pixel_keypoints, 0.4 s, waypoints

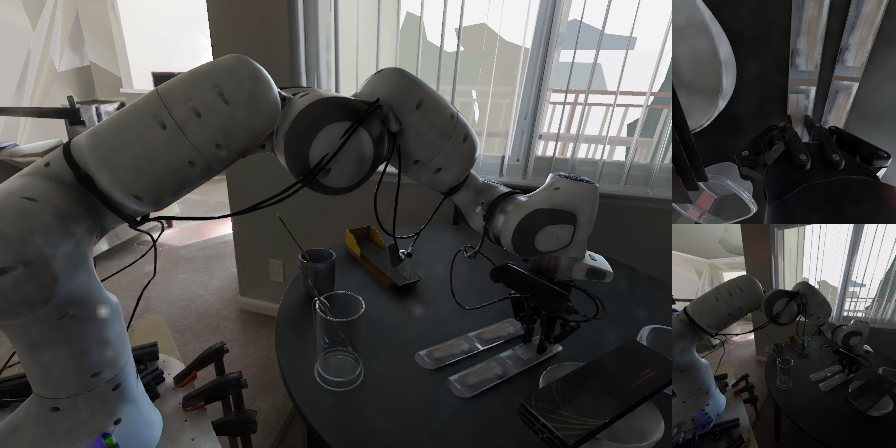R 399 238 781, 1 92 39, -46 -34 82, 29. Camera 562, 1 -92 -39

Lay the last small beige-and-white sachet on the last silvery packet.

R706606516700688524686672509
